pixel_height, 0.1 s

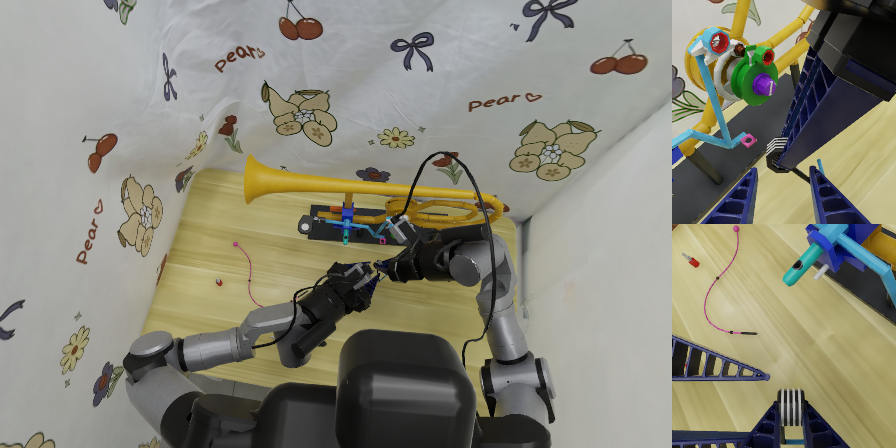R 122 1088 385, -65 72 26, 66 36 66, 15. L 103 1086 372, 67 38 64, 63 16 -76, 35. Camera 1292, 1 91 41, 100 -1 0

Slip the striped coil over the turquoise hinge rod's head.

R380265203500500500485 L374269203499501500499
